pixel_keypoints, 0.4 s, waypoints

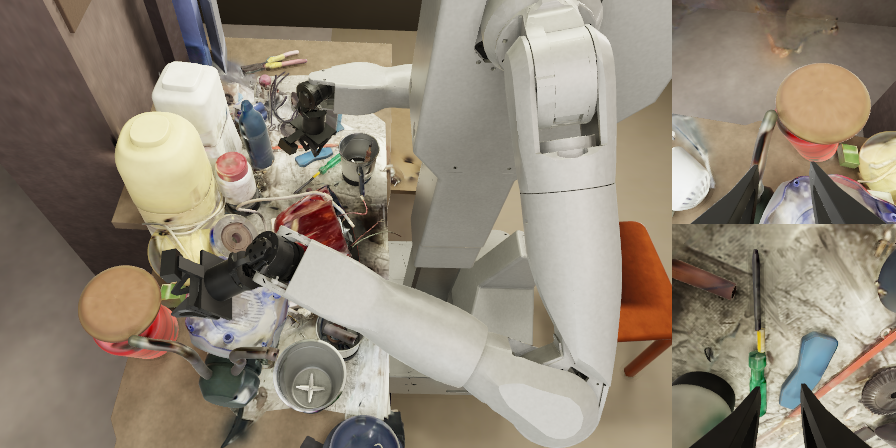R -63 -197 1392, -7 54 84, -73 -60 33, 28. L -261 130 865, -82 39 43, -11 -84 54, 36. Camera 1152, 0 -54 -84

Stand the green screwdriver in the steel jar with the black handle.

R476348504484408496470392502 L396580500345592502343642499
